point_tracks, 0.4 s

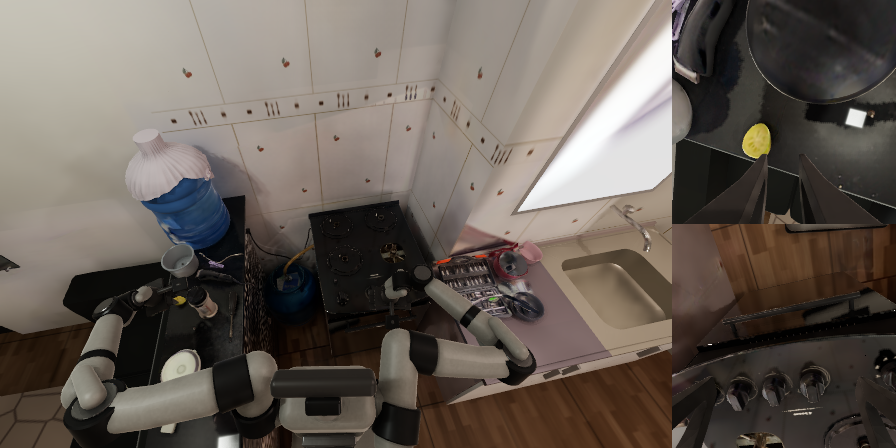R 185 294 1026, 8 63 78, -100 2 8, 89. L -543 255 971, 17 34 92, 38 84 -38, 19. Camera 1159, -3 -63 -77
0: (390.7, 292.0, 0.932)
1: (404.0, 307.1, 1.021)
2: (372.8, 306.9, 1.030)
10: (146.6, 295.8, 0.860)
11: (175.1, 305.5, 0.964)
12: (173.2, 294.4, 0.979)

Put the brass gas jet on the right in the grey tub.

0: (389.8, 292.3, 0.932)
1: (403.1, 307.4, 1.020)
2: (371.9, 307.2, 1.029)
10: (148.6, 310.0, 0.870)
11: (179.4, 320.1, 0.966)
12: (178.7, 308.3, 0.985)
